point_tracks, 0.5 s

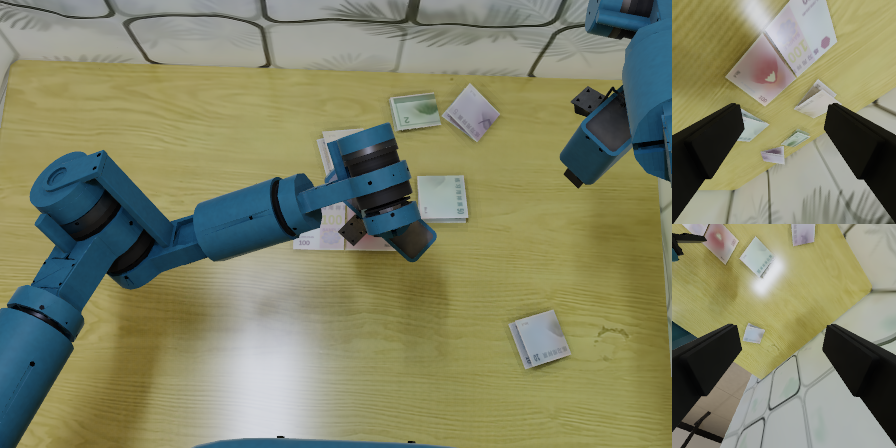R 297 -78 1006, -1 29 96, 74 -64 21, 68. L 49 -28 1181, -2 -7 100, -74 -67 -7, 66. Camera 1229, 0 -28 -96
0: (633.9, 111.0, 0.891)
1: (571.9, 179.4, 0.997)
2: (624.7, 130.8, 1.015)
10: (379.1, 207.9, 1.061)
11: (348.6, 180.9, 1.178)
12: (396.5, 224.5, 1.184)

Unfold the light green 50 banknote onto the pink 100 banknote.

0: (633.8, 111.0, 0.891)
1: (571.5, 179.6, 0.997)
2: (625.0, 130.5, 1.015)
10: (396.4, 223.6, 1.074)
11: (373.2, 180.5, 1.185)
12: (407.3, 230.2, 1.199)
